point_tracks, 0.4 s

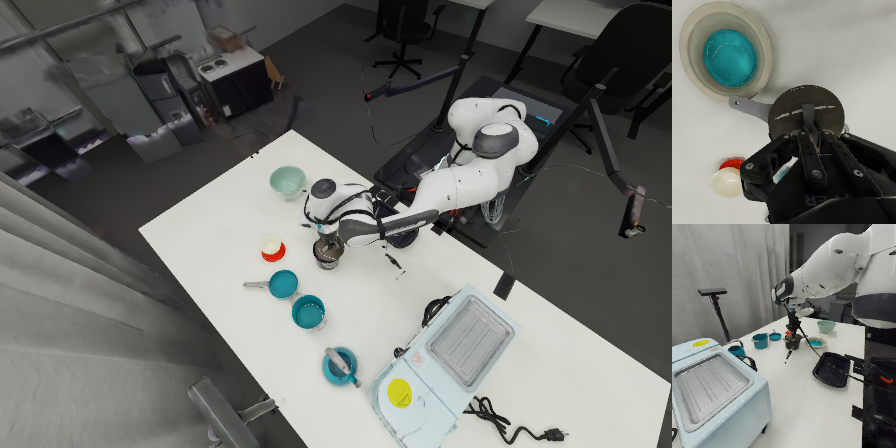R -25 80 985, 3 51 86, 59 69 -42, 12. Camera 990, -1 -53 -85
0: (327.8, 229.6, 0.881)
1: (327.0, 242.0, 0.991)
2: (332.0, 248.2, 0.978)

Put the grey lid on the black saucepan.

0: (326.6, 231.0, 0.888)
1: (326.1, 245.0, 0.995)
2: (329.2, 248.9, 0.986)
